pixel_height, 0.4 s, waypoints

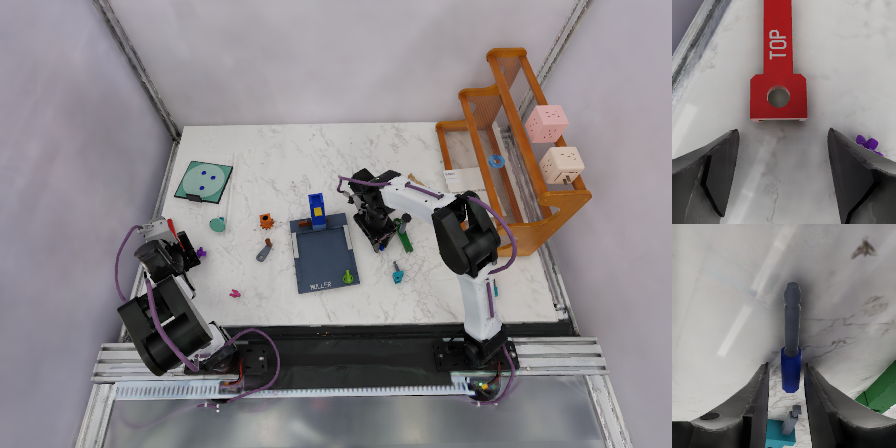R 111 939 473, -3 100 2, 85 2 52, 24. L -449 921 435, -37 52 77, 90 0 43, 63. Camera 953, -1 87 50, 100 1 0

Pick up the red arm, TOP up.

R379245013500500500501 L175250016500498501501
